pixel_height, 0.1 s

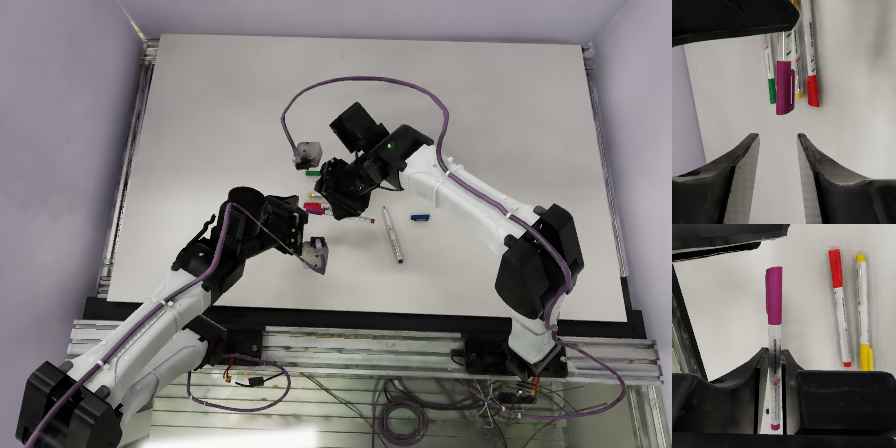R -2 765 263, -58 81 -11, 20 28 94, 9. L -87 761 267, 63 60 50, -11 71 -70, 34. Camera 880, -1 96 30, 100 1 0

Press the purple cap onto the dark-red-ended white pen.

R333192110515496503491 L292211133494503497501
